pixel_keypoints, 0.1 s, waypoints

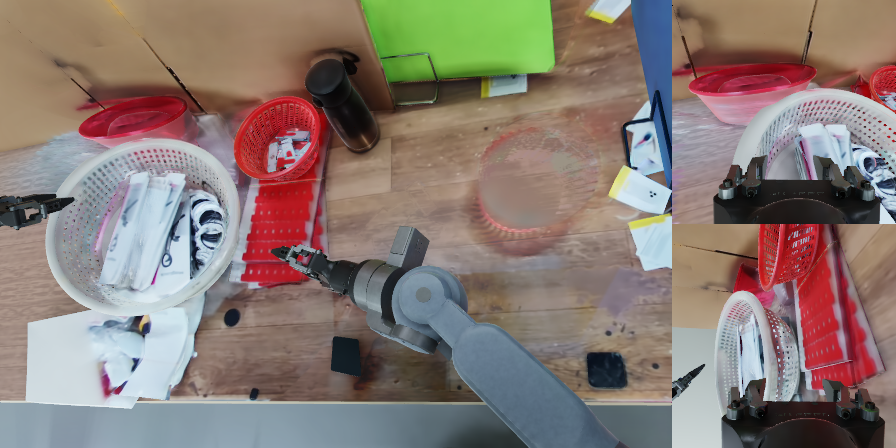R -79 59 916, -68 -14 72, 60 46 65, 62. L -492 -45 993, 52 -28 81, 86 14 -50, 51. Camera 859, -37 -40 -84

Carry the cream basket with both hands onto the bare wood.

R492579513429542516461570511 L152494504231469504206464506
